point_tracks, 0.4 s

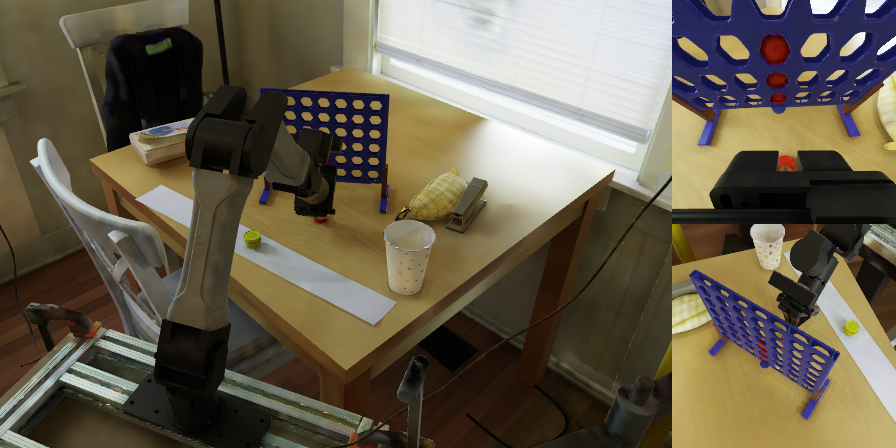R -33 -15 1234, 14 8 99, 98 10 -15, 0. Camera 726, 0 -81 -59
0: (309.0, 210.6, 1.116)
1: (315.2, 216.0, 1.236)
2: (324.7, 217.0, 1.233)

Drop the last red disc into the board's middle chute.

0: (306.9, 214.1, 1.106)
1: (313.3, 221.1, 1.225)
2: (322.8, 222.1, 1.222)
